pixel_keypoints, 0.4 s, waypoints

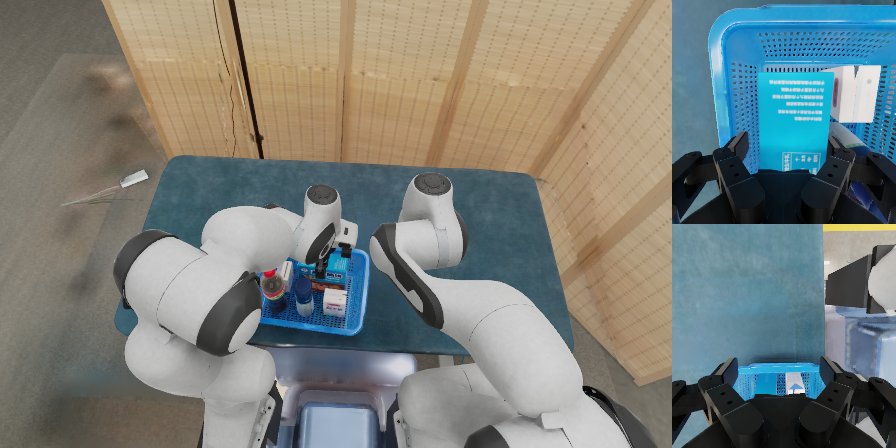R 175 103 1051, -2 55 84, -14 83 -55, 85. L -35 114 1197, -1 55 83, -14 82 -55, 74. Camera 1203, 2 -55 -84

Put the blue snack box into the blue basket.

R577524500 L488503435485563437491515444
